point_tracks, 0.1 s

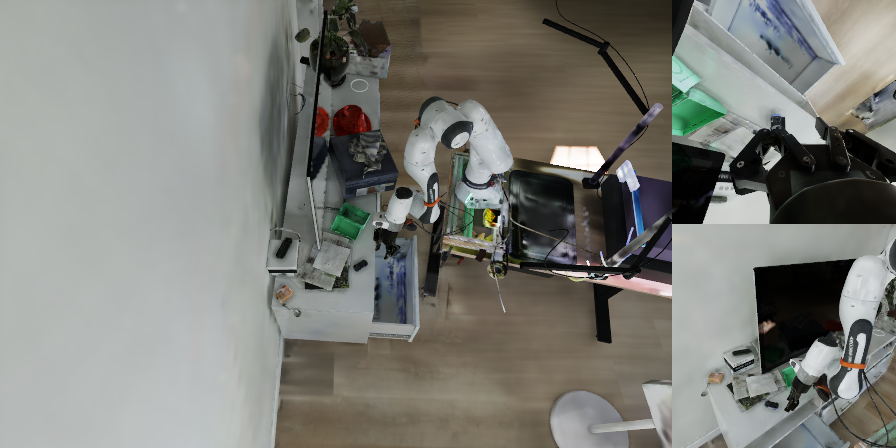R 204 129 1914, -19 74 65, 61 60 -51, 56. Camera 2320, 0 -50 -87
0: (389.0, 233.5, 1.837)
1: (376.2, 247.7, 1.934)
2: (387.6, 258.6, 1.895)

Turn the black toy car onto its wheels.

0: (382.7, 235.0, 1.839)
1: (366.4, 247.1, 1.933)
2: (377.9, 260.0, 1.897)
